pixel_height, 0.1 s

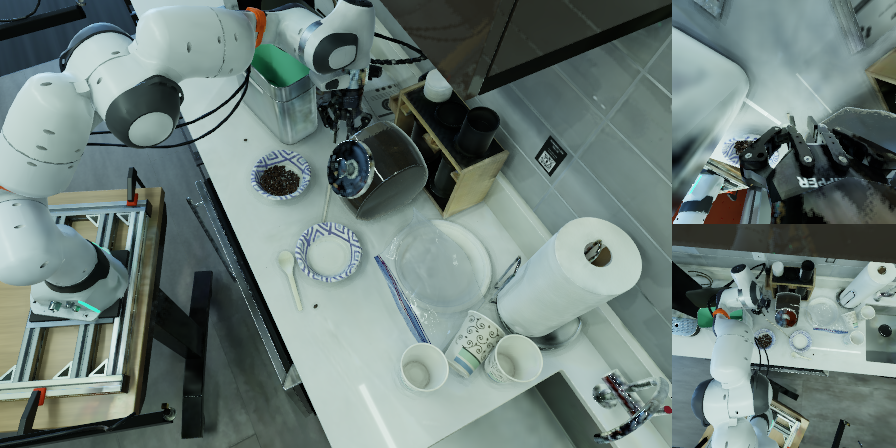R 18 929 728, -7 97 -24, 94 -1 -33, 25. Camera 988, 0 89 46, 100 0 0

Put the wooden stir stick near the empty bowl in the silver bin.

R337141060503507501499
